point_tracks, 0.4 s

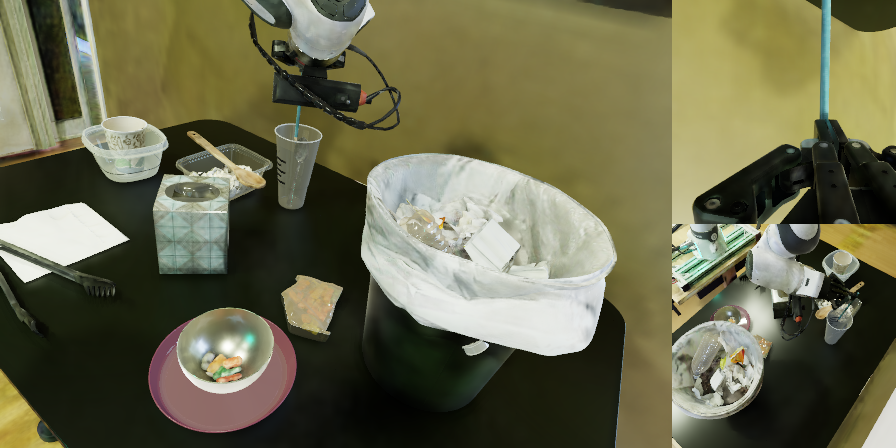R -60 -302 775, -18 -13 97, -98 -7 -19, 5. Camera 493, 15 -82 -55
0: (312.5, 46.9, 0.658)
1: (311.0, 66.3, 0.778)
2: (297.9, 64.4, 0.773)

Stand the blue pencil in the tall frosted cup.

0: (305.9, 108.2, 0.708)
1: (305.4, 118.4, 0.828)
2: (295.4, 117.2, 0.824)
